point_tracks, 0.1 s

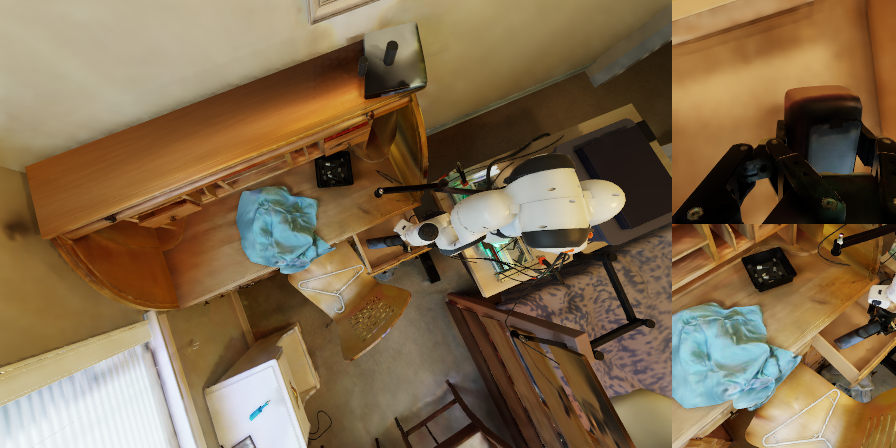R 337 81 1144, 0 15 99, 13 98 -15, 57. Camera 1063, 0 -15 -99
0: (408.9, 237.7, 1.026)
1: (400.0, 232.3, 1.150)
2: (402.6, 247.1, 1.139)

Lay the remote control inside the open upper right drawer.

0: (406.3, 238.3, 1.058)
1: (398.5, 236.8, 1.180)
2: (399.7, 243.7, 1.174)
